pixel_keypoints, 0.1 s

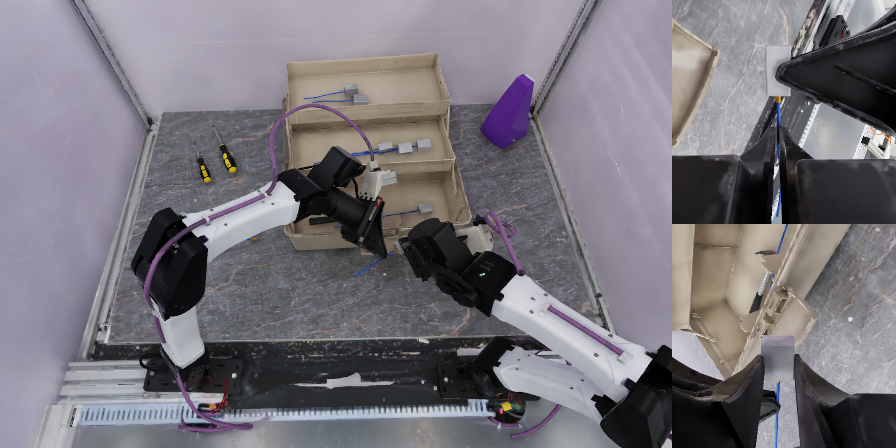R 148 43 865, -4 -31 95, 44 85 30, 24. L 94 52 861, 80 43 41, 40 13 -91, 1. Camera 943, -2 -50 -86

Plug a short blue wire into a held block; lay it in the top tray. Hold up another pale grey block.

R585567498568526502571538494 L501497502551534506547532499
